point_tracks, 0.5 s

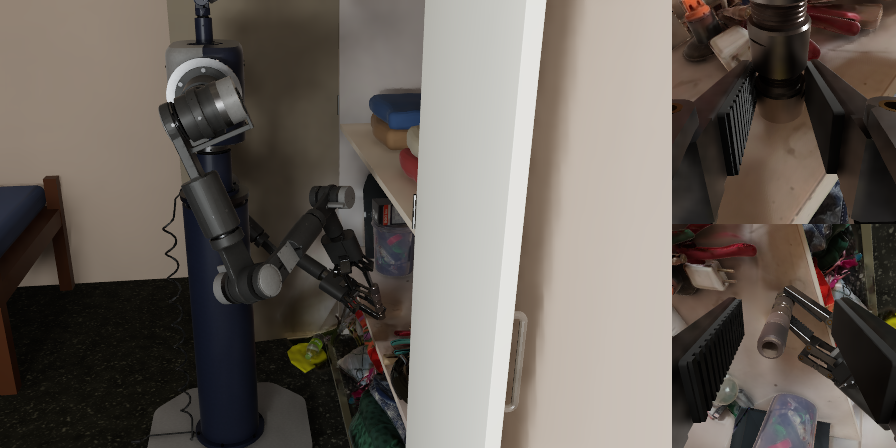R 68 168 1856, 34 70 62, -94 18 30, 48. L 127 263 1992, 79 51 -33, -60 55 -58, 25. Camera 977, 0 -94 -34
0: (346.3, 255.1, 1.781)
1: (372.1, 282.1, 1.846)
2: (349.0, 286.0, 1.867)
10: (346.3, 290.0, 2.031)
11: (374.0, 316.6, 1.979)
12: (382.5, 307.1, 2.005)

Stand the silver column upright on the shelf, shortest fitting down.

0: (346.3, 255.1, 1.781)
1: (372.3, 282.1, 1.846)
2: (348.8, 286.0, 1.867)
10: (355.7, 283.0, 2.101)
11: (386.8, 304.6, 2.064)
12: (389.9, 300.5, 2.087)
